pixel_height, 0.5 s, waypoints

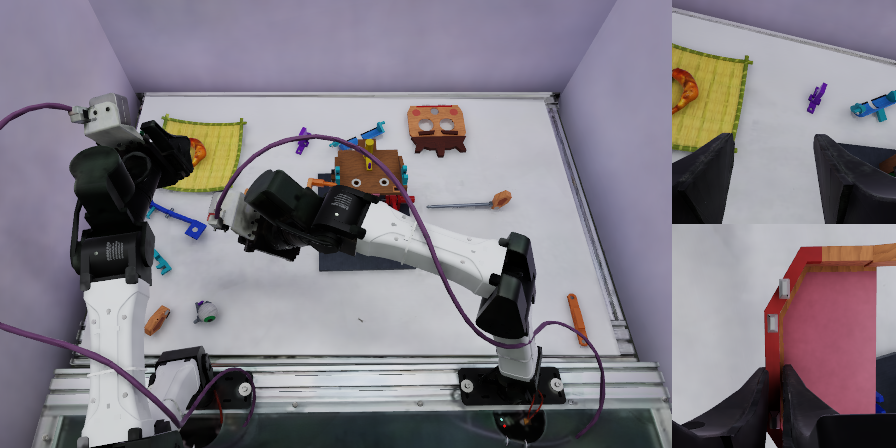R -111 743 376, -61 74 28, 17 -22 96, 7. L -263 598 484, 3 14 99, 95 -33 1, 45. Camera 954, 1 87 49, 100 -1 0

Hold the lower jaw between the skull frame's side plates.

R338206336523490492493 L228136404521562428500
